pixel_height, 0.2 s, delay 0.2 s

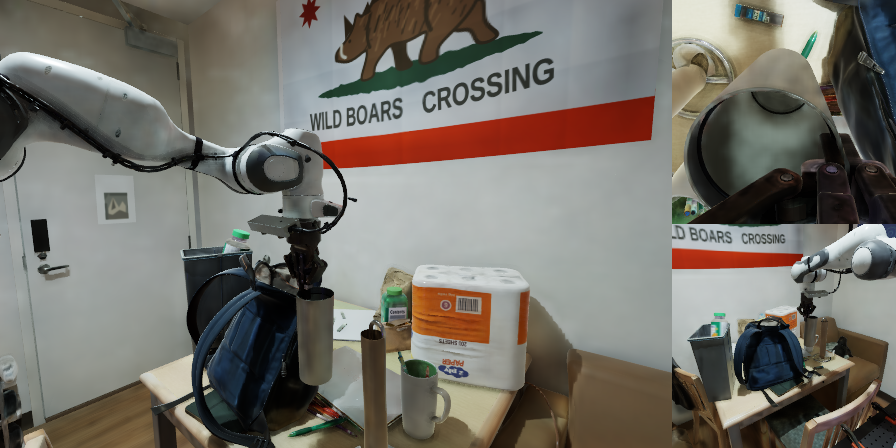R -72 230 690, -1 100 2, -67 -2 74, 4. Camera 567, 0 11 99, 100 2 0

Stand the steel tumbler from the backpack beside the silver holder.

R310342233495494496496
